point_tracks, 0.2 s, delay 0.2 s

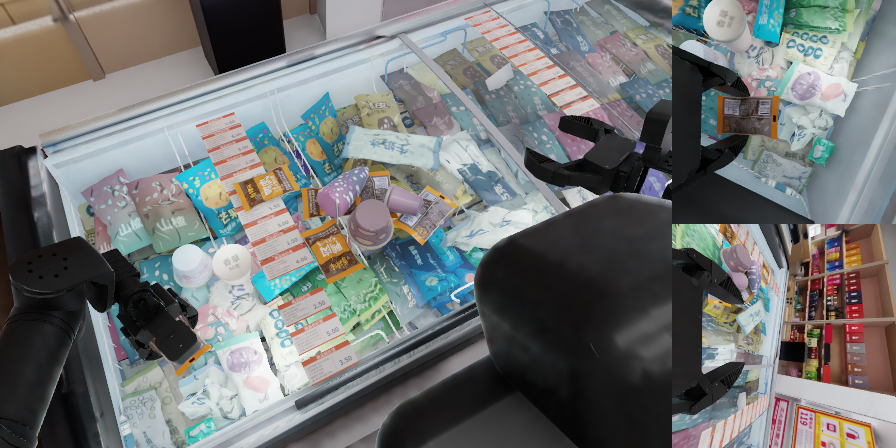R 332 -148 772, -65 -48 59, 74 -58 35, 94. L -299 210 853, 2 54 84, -68 63 -39, 66. Camera 757, 0 -51 -86
0: (606.8, 164.3, 0.701)
1: (514.4, 153.1, 0.752)
2: (554.8, 118.1, 0.792)
10: (150.3, 312.9, 0.752)
11: (154.2, 355.1, 0.836)
12: (192.4, 321.2, 0.870)

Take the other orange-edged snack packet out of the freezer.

10: (146.6, 298.3, 0.716)
11: (152.9, 342.4, 0.802)
12: (189.8, 310.2, 0.833)
